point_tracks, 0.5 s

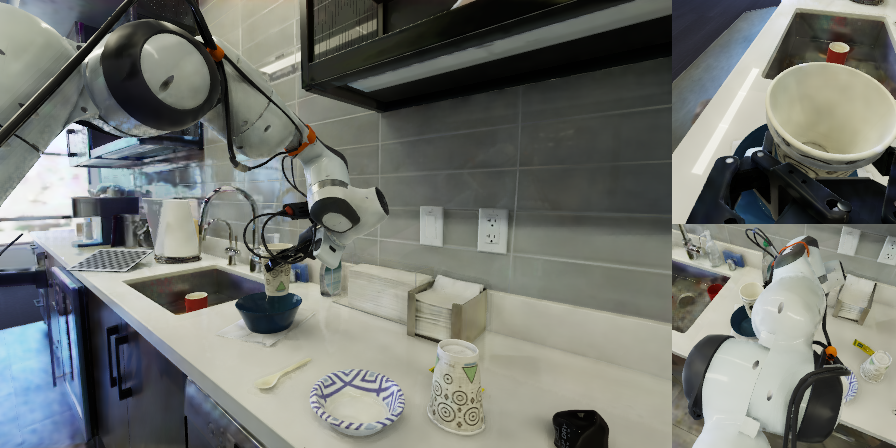R -157 109 871, -76 46 46, 48 -9 87, 77. Camera 359, 0 -100 -10
0: (309.5, 245.6, 0.816)
1: (264.8, 269.0, 0.828)
2: (288.2, 261.7, 0.914)

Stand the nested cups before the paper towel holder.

0: (310.2, 245.5, 0.818)
1: (265.7, 268.7, 0.831)
2: (288.8, 261.5, 0.916)
